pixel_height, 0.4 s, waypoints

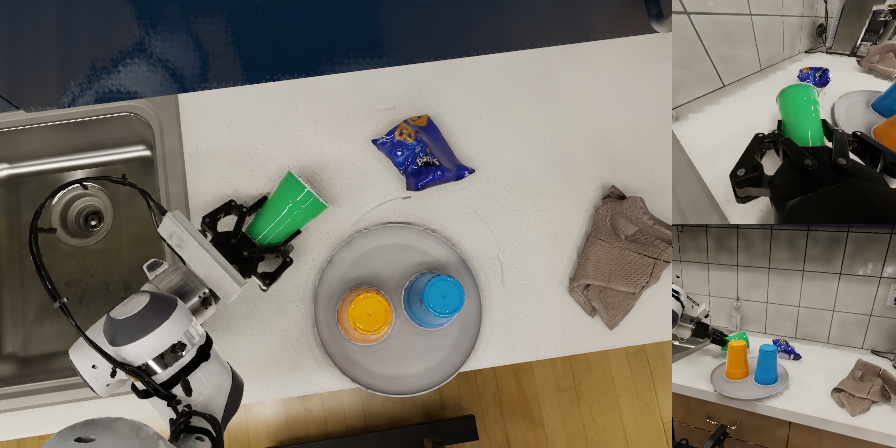R -85 853 164, 64 41 65, 71 1 -71, 69. Camera 907, 0 98 18, 100 0 0

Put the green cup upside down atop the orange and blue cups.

R276206171482500516499
